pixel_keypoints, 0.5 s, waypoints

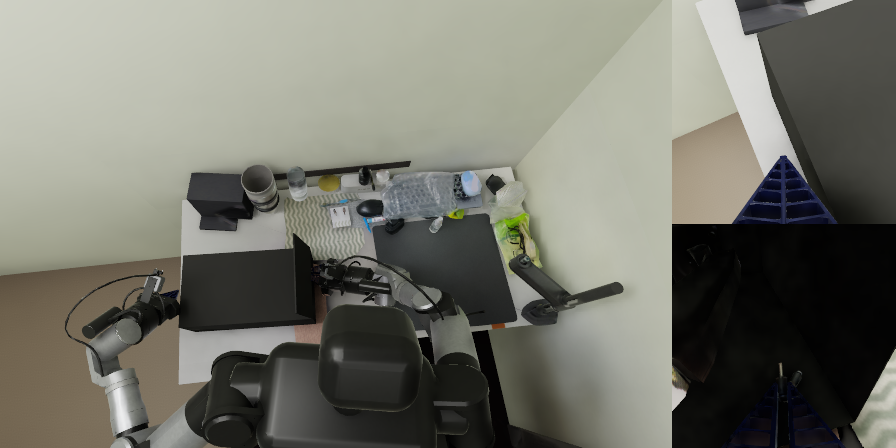R -106 165 1366, -94 -9 33, 20 -92 33, 10. L -486 207 1235, 19 -32 93, 96 27 -10, 0. Camera 1359, 0 -34 -94

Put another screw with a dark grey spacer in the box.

R518577486483577487486559489 L318631500
